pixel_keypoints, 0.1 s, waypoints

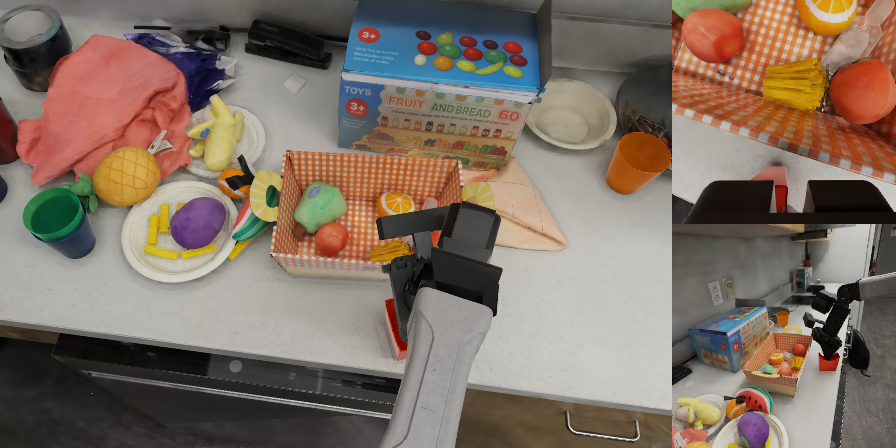R 100 139 754, -16 13 98, 97 -16 18, 1. Camera 769, 0 -51 -86

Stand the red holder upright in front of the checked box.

R604663505569655506581650505
